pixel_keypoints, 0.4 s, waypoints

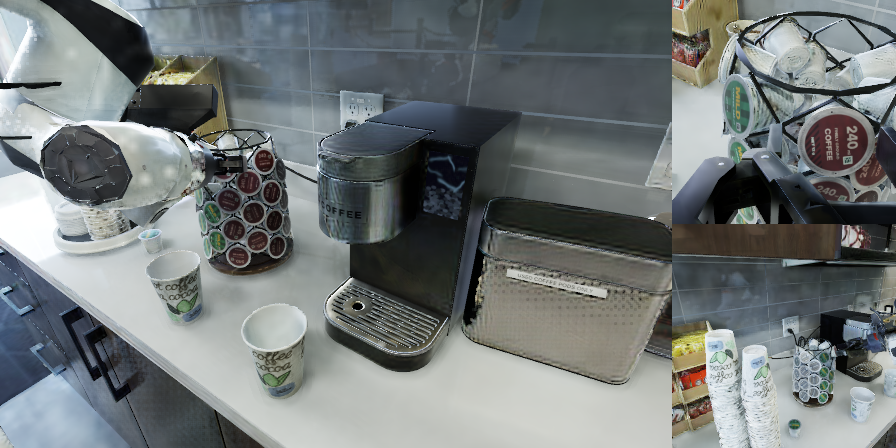R -209 -105 656, 2 -16 99, 100 -1 -2, 62. Camera 474, -2 -88 -48

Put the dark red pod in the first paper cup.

R360414523363416520410414518
